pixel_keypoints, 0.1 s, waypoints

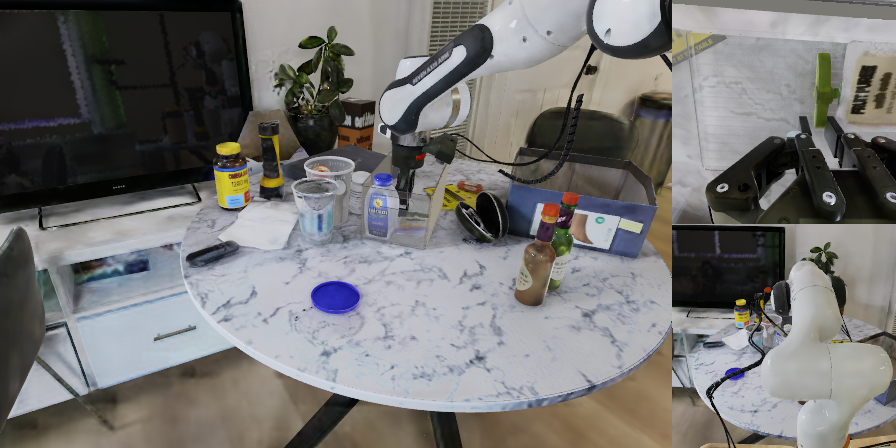R 161 -33 1015, -1 89 46, -31 43 -84, 21. Camera 460, 1 -89 -46

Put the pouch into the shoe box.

R571409500567477491566482509
